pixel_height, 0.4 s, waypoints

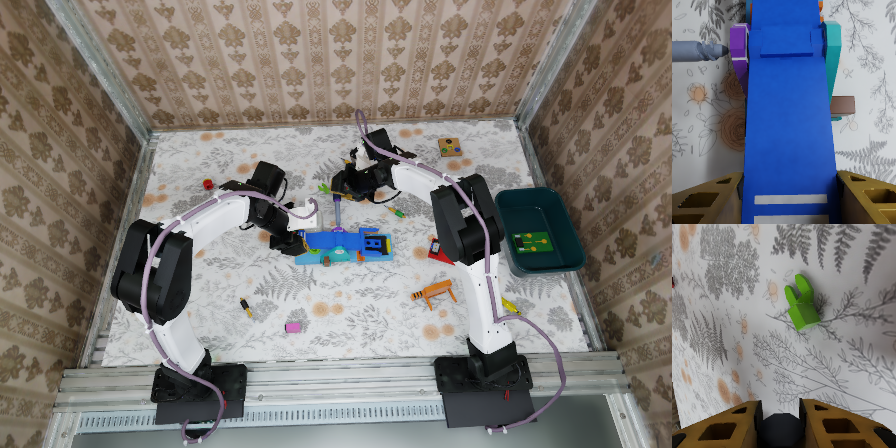R -19 879 597, -71 69 16, 70 72 2, 21. L -97 857 447, 55 84 2, 5 0 -100, 43. Camera 939, -2 87 49, 100 2 0

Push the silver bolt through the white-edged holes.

R337193062500500500495 L305239082500500500486
